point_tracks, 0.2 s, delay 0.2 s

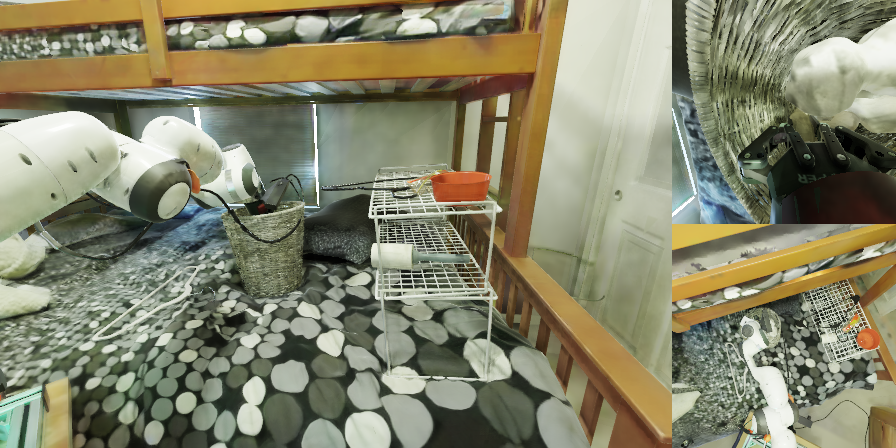R -232 36 1176, 24 76 61, -18 65 -74, 36. Camera 528, -1 -95 -30
0: (258.4, 207.7, 1.103)
1: (273.6, 229.0, 1.196)
2: (268.6, 239.5, 1.155)

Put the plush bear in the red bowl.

0: (251.0, 177.4, 1.045)
1: (267.0, 204.0, 1.129)
2: (265.2, 207.8, 1.115)
